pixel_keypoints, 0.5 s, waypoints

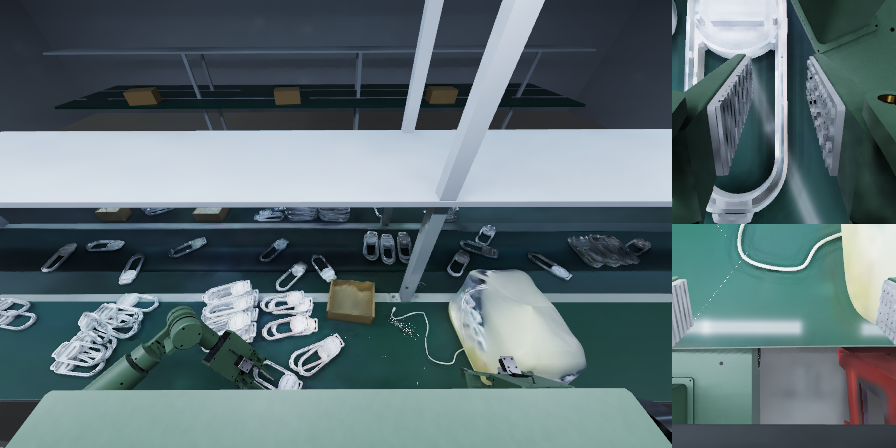R 373 383 591, 1 38 93, 100 0 -1, 85. L -217 491 708, 47 76 45, -40 63 -66, 28. Base. Camera 888, -1 -73 -68

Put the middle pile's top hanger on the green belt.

R676740500623721500664721500 L406708510425752505436721513 B500500500
